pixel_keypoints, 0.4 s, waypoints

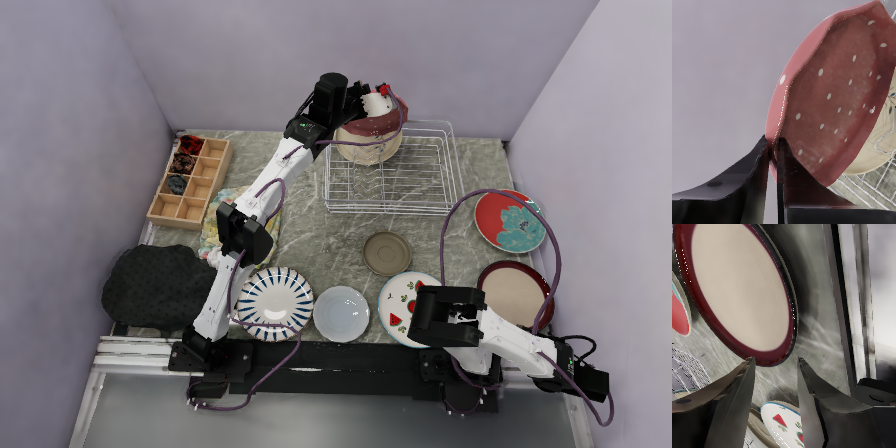R 452 273 898, 38 -6 92, -29 94 18, 35. L 59 -322 920, 61 -55 57, 37 83 41, 9. Camera 985, 2 -47 -88

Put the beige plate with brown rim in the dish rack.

R679686554679643547669675549 L498349554526333554523322560
